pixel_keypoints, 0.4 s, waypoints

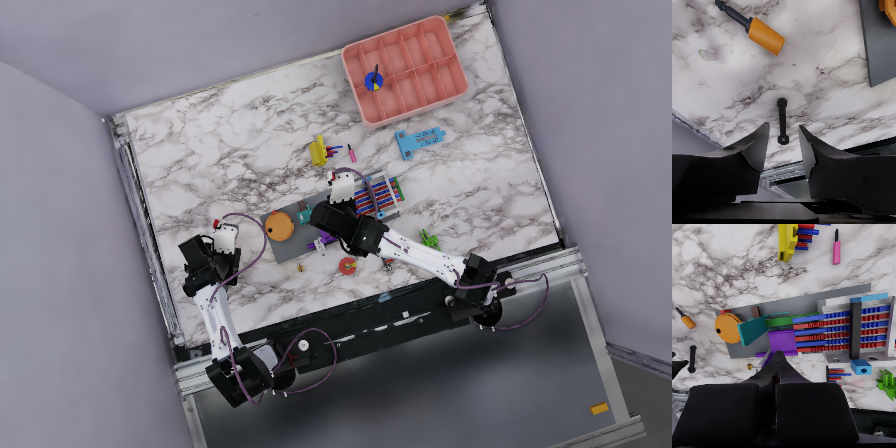R -5 -28 1323, -27 -45 85, 96 -22 19, 0. L -303 125 1401, 6 -19 98, 99 17 -3, 41. Camera 1462, 0 -5 -100

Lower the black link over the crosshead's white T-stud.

R511516500 L382578531405561528383557528
